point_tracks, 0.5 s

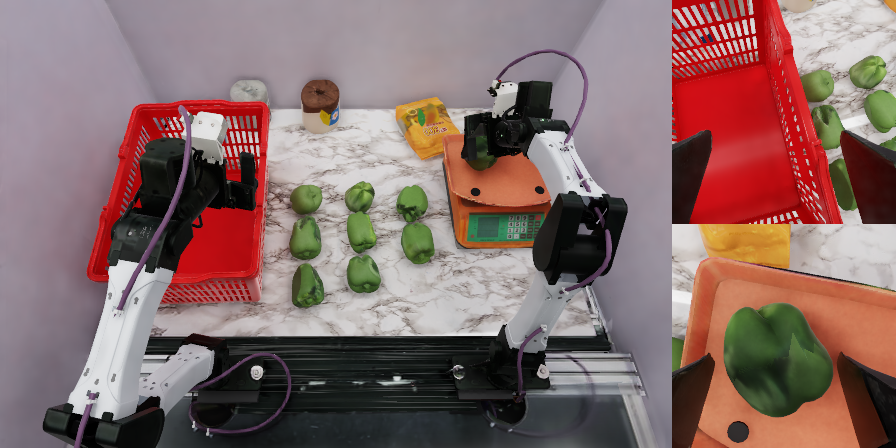R 365 -188 1016, -15 -22 96, 97 -19 11, 103. L -200 -88 761, 19 -55 81, 98 19 -11, 104. Camera 959, 0 -49 -87
0: (513.4, 149.6, 0.900)
1: (461.8, 151.4, 1.009)
2: (509.1, 142.8, 1.023)
10: (195.9, 210.5, 0.664)
11: (258.9, 181.8, 0.755)
12: (194.6, 170.0, 0.768)

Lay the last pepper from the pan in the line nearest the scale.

0: (507.4, 156.1, 0.931)
1: (457.4, 158.5, 1.039)
2: (503.2, 150.1, 1.055)
10: (195.8, 210.4, 0.664)
11: (258.9, 181.8, 0.755)
12: (194.6, 170.0, 0.768)
